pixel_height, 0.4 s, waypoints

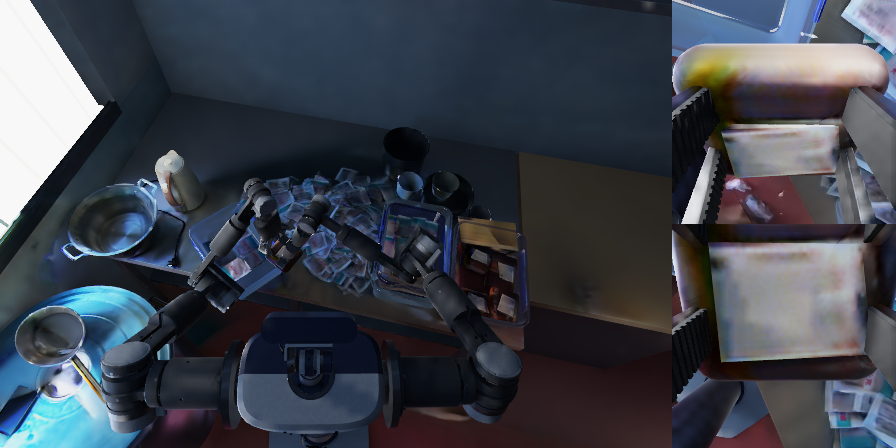R -142 1224 598, -26 95 18, 57 0 82, 73. L -178 1209 623, 10 99 -7, 57 0 82, 63. Camera 1410, 2 86 52, 100 -2 0

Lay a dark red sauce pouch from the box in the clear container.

R289256186499499501502 L277248202501501500491
